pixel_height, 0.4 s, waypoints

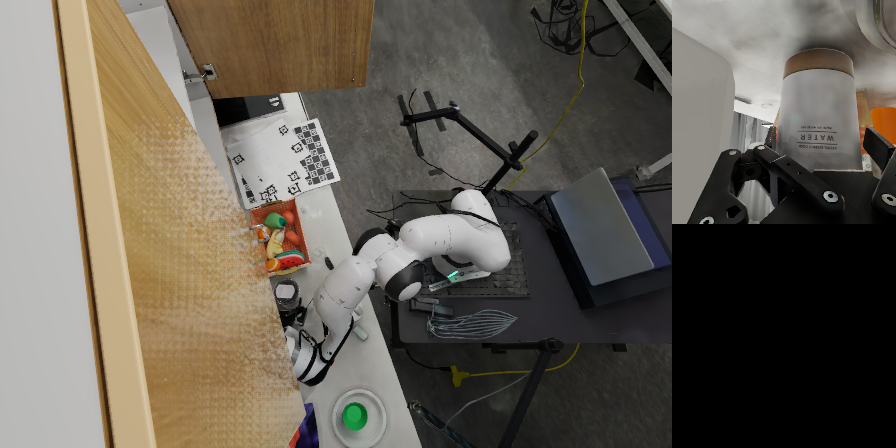R -168 1394 223, 8 52 85, -100 3 7, 87. Camera 1474, 0 94 33, 100 0 0

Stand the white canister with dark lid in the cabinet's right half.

R288295079499498503501
